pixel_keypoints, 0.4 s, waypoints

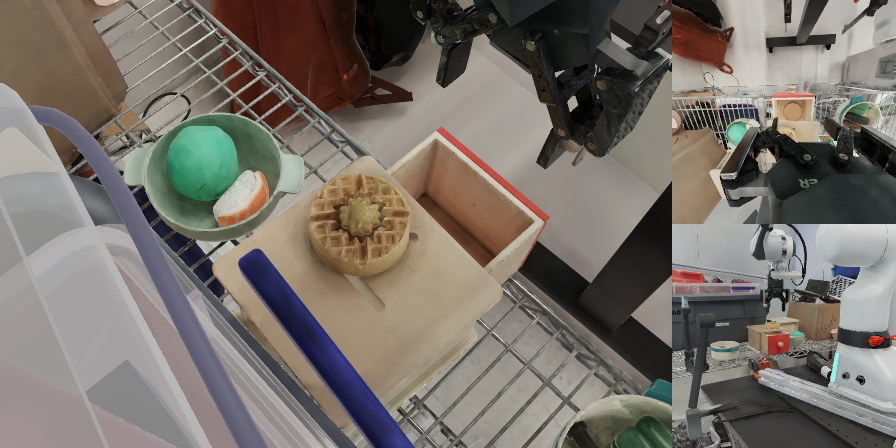R 103 -69 444, 1 44 90, 68 66 -33, 80. Camera 569, -1 -45 -89

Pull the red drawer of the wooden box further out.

R674248651602368602675461630
